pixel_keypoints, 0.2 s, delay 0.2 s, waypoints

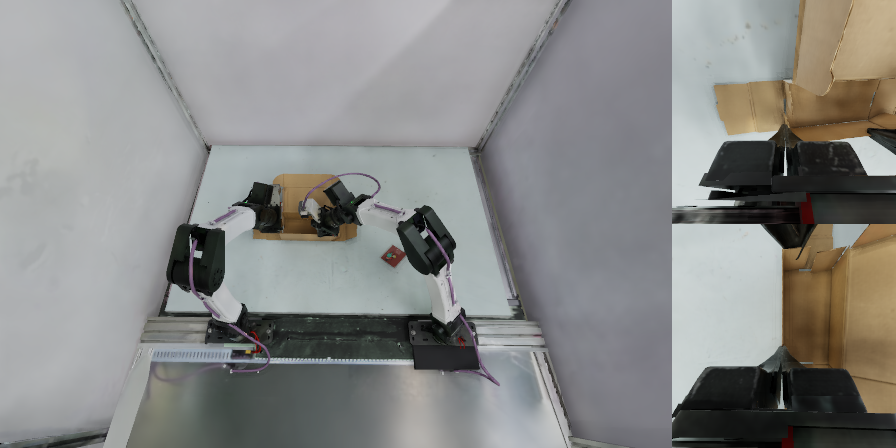R -57 34 1056, -70 35 62, 2 -86 51, 2. L -204 18 1081, 16 5 99, 99 -3 -16, 0. Camera 985, -1 -50 -87

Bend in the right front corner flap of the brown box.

R509494500485515505486510500 L430501499445502499440503499
